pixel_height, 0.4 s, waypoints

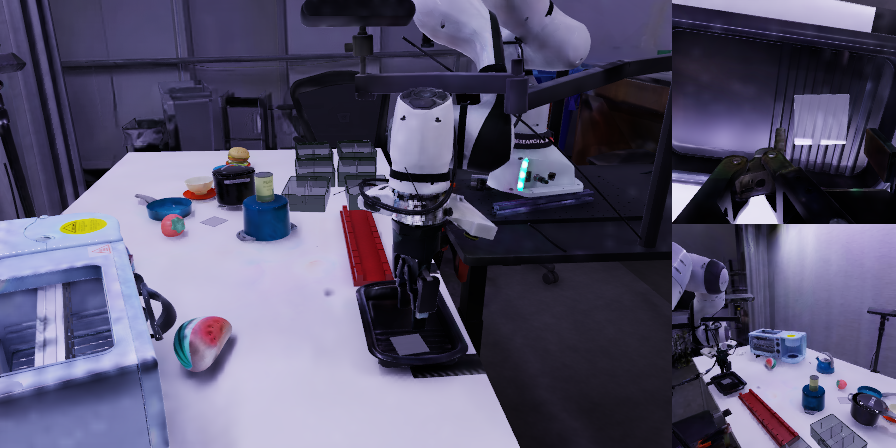R 118 476 778, 0 100 0, 22 0 -97, 62. Camera 534, 0 38 92, 100 0 0

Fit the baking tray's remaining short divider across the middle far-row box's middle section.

R411333026501501501499
